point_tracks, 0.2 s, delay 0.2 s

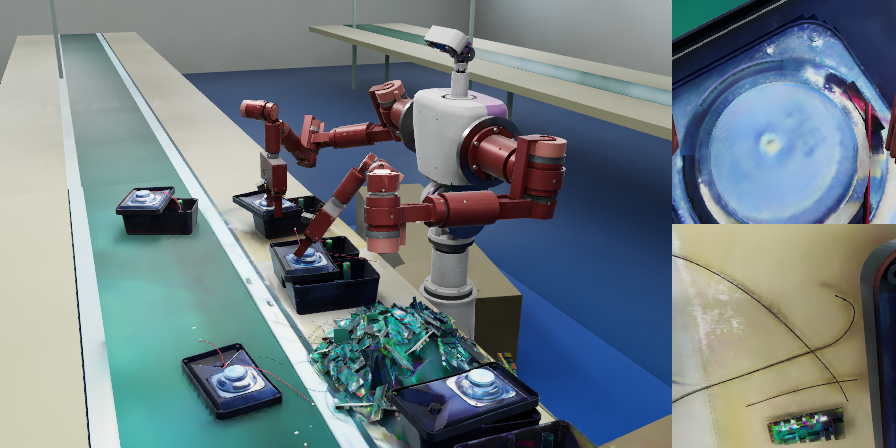R -189 -50 2274, -1 94 34, -31 -33 89, 92. L -84 61 1958, -55 72 43, 27 -34 90, 70. Camera 874, 0 -94 -34
0: (273.3, 169.9, 2.233)
1: (278.5, 213.5, 2.224)
2: (269.8, 202.2, 2.324)
10: (328.9, 214.4, 1.907)
11: (309.2, 241.2, 1.999)
12: (298.8, 253.7, 1.918)

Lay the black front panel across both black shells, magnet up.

10: (329.3, 212.2, 1.905)
11: (309.6, 239.2, 1.997)
12: (299.2, 251.6, 1.916)
